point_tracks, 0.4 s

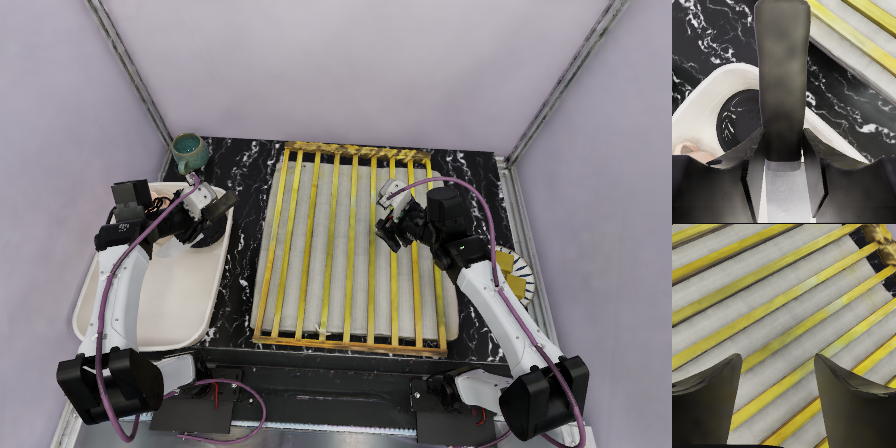R 118 -5 866, -63 -29 72, 60 -77 22, 60. L -312 -13 874, 49 -25 83, 61 78 -13, 31. Camera 985, 2 -49 -87
0: (427.8, 238.1, 0.779)
1: (376.7, 235.1, 0.857)
2: (396.1, 209.0, 0.875)
10: (159.0, 232.1, 0.774)
11: (210.4, 226.8, 0.871)
12: (198.0, 209.9, 0.877)

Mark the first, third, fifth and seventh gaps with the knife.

0: (401.5, 218.5, 0.797)
1: (349.5, 228.3, 0.855)
2: (355.1, 194.2, 0.855)
10: (191.3, 221.2, 0.808)
11: (242.1, 208.6, 0.878)
12: (239.3, 200.6, 0.874)
